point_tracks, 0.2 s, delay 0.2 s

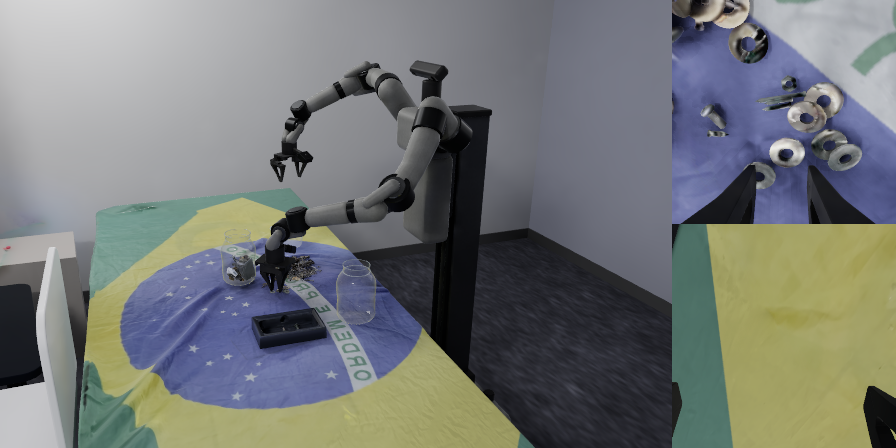R -172 -178 2330, 0 94 35, -71 25 -66, 89. L -176 188 1835, 0 93 36, 94 12 -32, 24. Camera 822, 0 -94 -34
0: (289.2, 145.2, 2.288)
1: (300.9, 173.7, 2.366)
2: (278.9, 179.6, 2.294)
10: (274.8, 250.3, 1.793)
11: (283.1, 288.8, 1.828)
12: (269.5, 286.5, 1.843)

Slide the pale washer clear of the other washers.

0: (289.2, 145.3, 2.288)
1: (301.0, 173.8, 2.366)
2: (279.0, 179.6, 2.294)
10: (273.9, 248.1, 1.788)
11: (281.8, 286.9, 1.823)
12: (267.9, 284.4, 1.837)
